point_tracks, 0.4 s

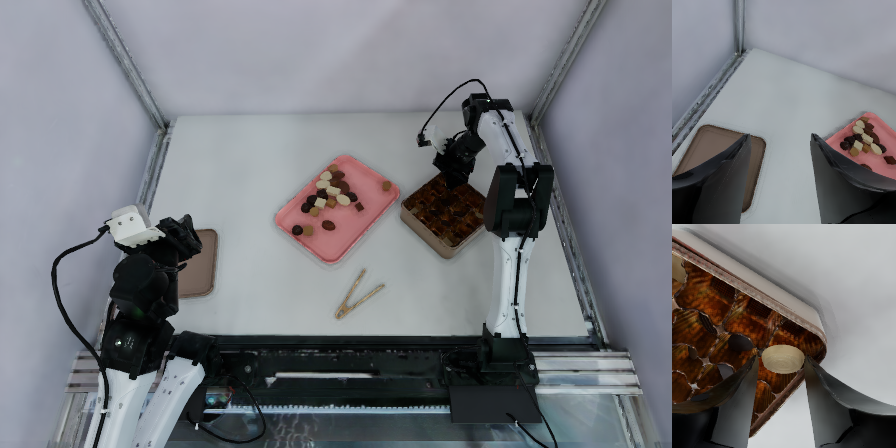R 303 -120 1082, -35 41 84, 34 -78 52, 38. L -310 -2 767, -22 -81 54, 94 -32 -9, 54. Camera 957, -3 -50 -87
0: (479.3, 153.6, 0.981)
1: (448.0, 186.8, 1.067)
2: (452.2, 170.9, 1.098)
10: (171.9, 279.3, 0.702)
11: (189.3, 216.6, 0.764)
12: (153.9, 229.1, 0.770)

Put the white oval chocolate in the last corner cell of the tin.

0: (475.7, 152.7, 0.986)
1: (445.8, 178.8, 1.085)
2: (447.3, 173.1, 1.095)
10: (171.9, 279.3, 0.702)
11: (189.2, 216.6, 0.764)
12: (153.8, 229.2, 0.770)
